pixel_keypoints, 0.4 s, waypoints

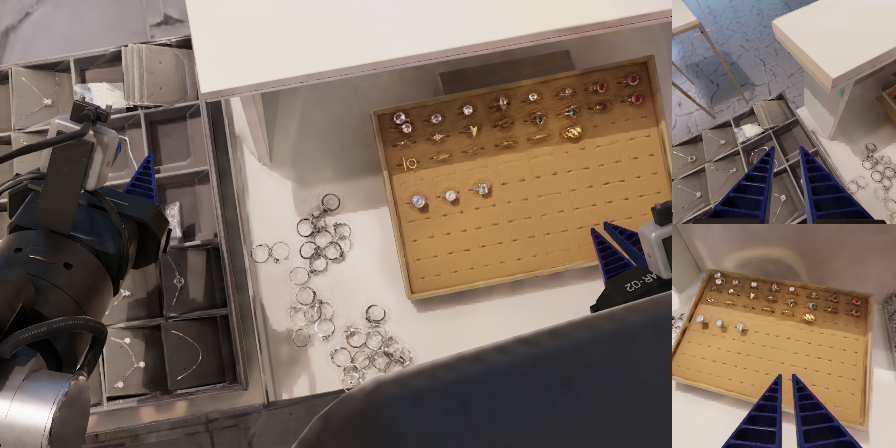R 254 8 791, -33 -59 74, 90 -43 6, 12. L -176 -58 719, 17 -65 74, 95 31 5, 27. Camera 875, 0 -23 -97

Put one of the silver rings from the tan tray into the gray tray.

R845639500753523500779504500 L343533565435457558402409559
